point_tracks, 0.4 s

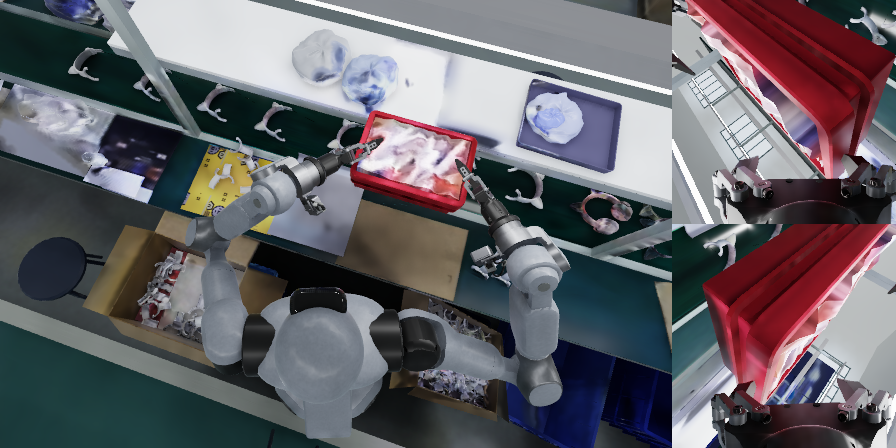R 313 -138 857, -29 -79 54, -60 -28 -75, 90. L 88 -207 881, 76 -48 45, -53 -6 84, 90. Camera 1312, 1 -32 -95
0: (489.0, 205.2, 0.792)
1: (470.2, 176.6, 0.898)
2: (455.4, 158.7, 0.816)
10: (334.7, 161.0, 0.827)
11: (358.0, 145.2, 0.927)
12: (384.7, 139.0, 0.834)

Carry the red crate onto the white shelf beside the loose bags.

0: (497.6, 200.6, 0.749)
1: (476.0, 170.3, 0.852)
2: (461.6, 152.3, 0.772)
10: (342.5, 155.7, 0.783)
11: (368.6, 140.1, 0.879)
12: (396.7, 134.1, 0.784)
